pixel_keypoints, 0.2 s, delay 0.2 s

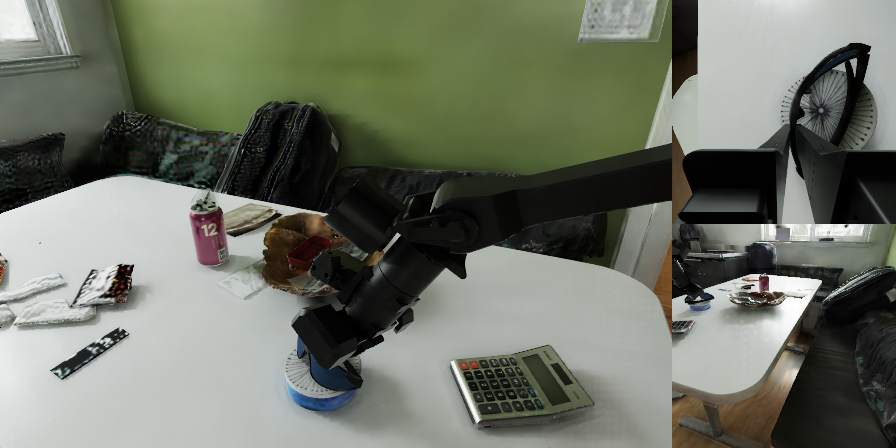R -11 164 504, -56 73 38, 56 -1 83, 4. Camera 437, -2 -90 -43

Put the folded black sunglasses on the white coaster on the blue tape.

R550602500480708483500693516
